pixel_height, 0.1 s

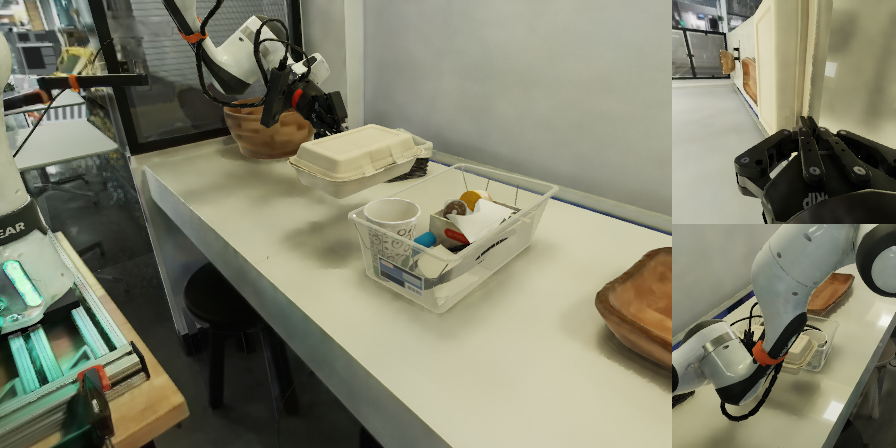R 15 244 857, 60 46 -65, -32 89 33, 6. Camera 407, -2 46 89, 100 5 0

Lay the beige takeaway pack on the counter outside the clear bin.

R342152132498498497494
